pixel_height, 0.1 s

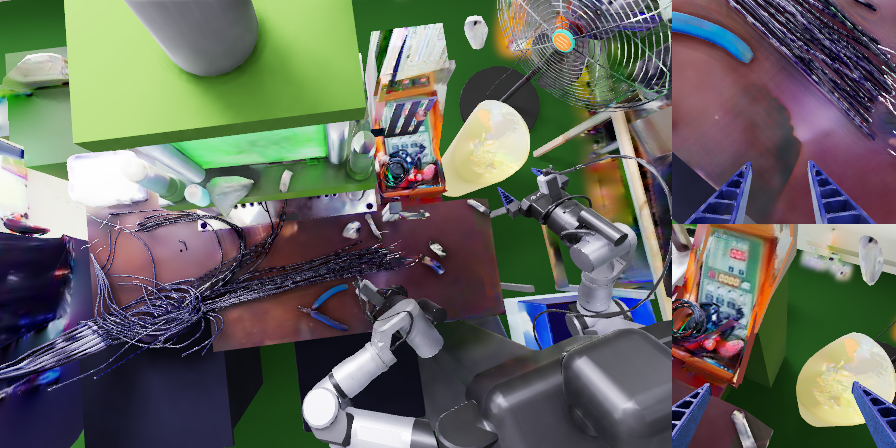R 479 1112 231, -40 60 69, 86 0 51, 103. L 120 1219 -88, -22 96 18, 61 -1 79, 44. Camera 1316, 0 99 10, 100 0 0

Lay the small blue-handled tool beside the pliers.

L392294099501504502501
